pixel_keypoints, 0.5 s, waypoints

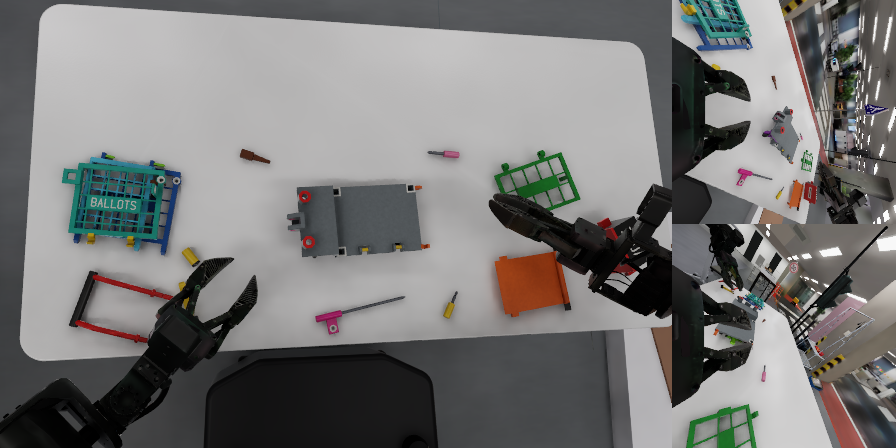R 259 -35 779, -83 -49 28, 47 -33 82, 28. L -150 74 758, 44 -59 67, 76 64 6, 41. Camera 843, 18 -16 -97

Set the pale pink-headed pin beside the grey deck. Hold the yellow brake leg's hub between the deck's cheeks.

R724449509643448553653418537 L364761506398650504355644494
